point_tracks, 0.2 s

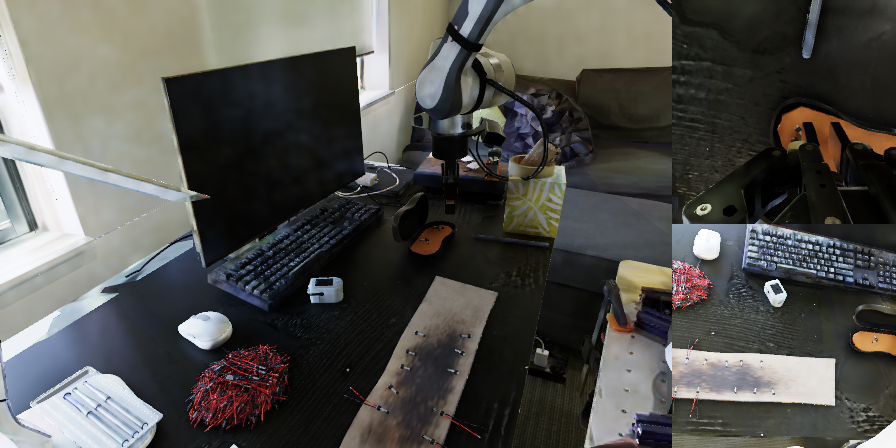R 248 -37 1014, 10 91 39, -20 40 -89, 15. Camera 497, -5 -90 -44
0: (450.1, 153.0, 0.967)
1: (450.0, 203.9, 1.030)
2: (450.4, 209.8, 0.999)

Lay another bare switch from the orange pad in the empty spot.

0: (446.5, 163.8, 0.986)
1: (445.4, 212.4, 1.052)
2: (447.1, 218.9, 1.020)
